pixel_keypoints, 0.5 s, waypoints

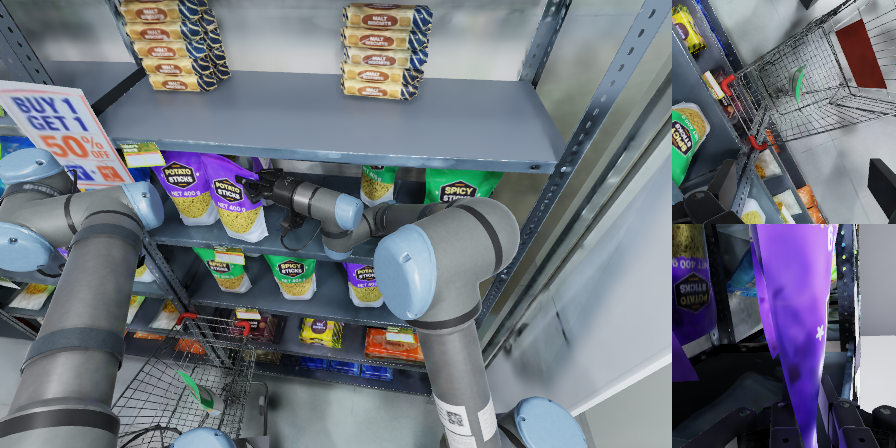R -238 -119 864, -89 -31 33, -45 59 -67, 19. L -484 114 759, 0 67 74, -55 62 -56, 88. Camera 801, -3 -69 -73

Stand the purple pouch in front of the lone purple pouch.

R451440551415419542411424557 L281610659288666656321620636
